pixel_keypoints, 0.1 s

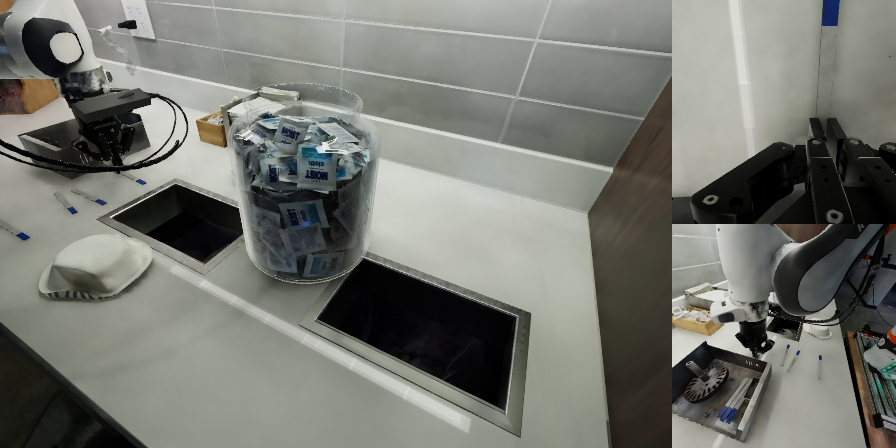R -513 -134 774, -2 78 62, -54 51 -67, 9. Camera 395, 3 -79 -61

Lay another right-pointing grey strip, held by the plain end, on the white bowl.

R257326479283402476275407483
